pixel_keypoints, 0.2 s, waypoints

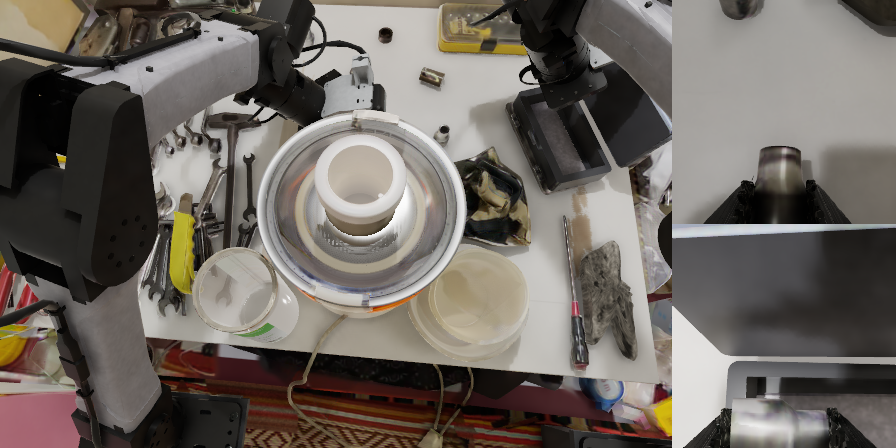R 330 -195 600, 57 6 82, 24 94 -23, 36. L 34 -126 627, 70 29 66, -9 94 -33, 22. Camera 600, -4 -33 -94

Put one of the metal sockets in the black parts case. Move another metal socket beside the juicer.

R721246502727273500740318501 L461312500522387502524356498
